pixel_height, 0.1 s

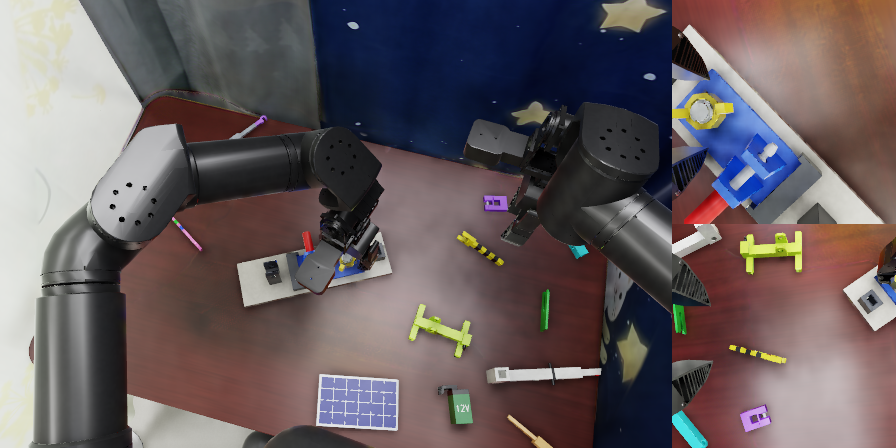R 280 774 296, -6 99 -10, 36 11 93, 45. L 22 928 297, 0 100 1, -84 -1 54, 56. Camera 969, 0 93 36, 100 0 0

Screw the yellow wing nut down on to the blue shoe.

R514224196500500500501 L347257034499486499491
